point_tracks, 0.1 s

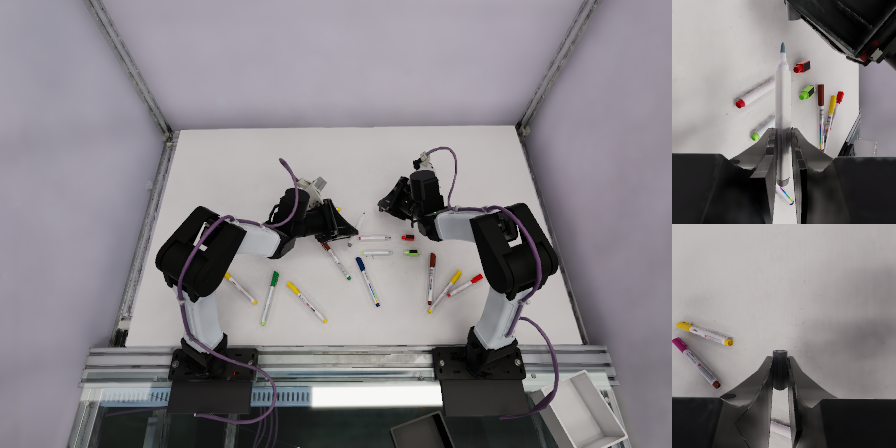R 134 -59 1077, -37 -35 86, 82 31 48, 11. L 39 17 1018, 81 -14 56, 51 -27 -81, 11. Camera 960, -2 -50 -87
0: (407.8, 217.4, 0.974)
1: (380.3, 200.7, 1.069)
2: (388.9, 204.4, 1.084)
10: (312.0, 238.1, 0.950)
11: (354.5, 229.0, 1.005)
12: (347.9, 232.1, 1.030)

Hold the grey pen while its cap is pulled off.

0: (420.4, 214.3, 0.957)
1: (390.1, 204.6, 1.057)
2: (396.3, 203.7, 1.065)
10: (310.8, 234.0, 0.950)
11: (351.1, 232.9, 1.017)
12: (346.2, 232.3, 1.033)
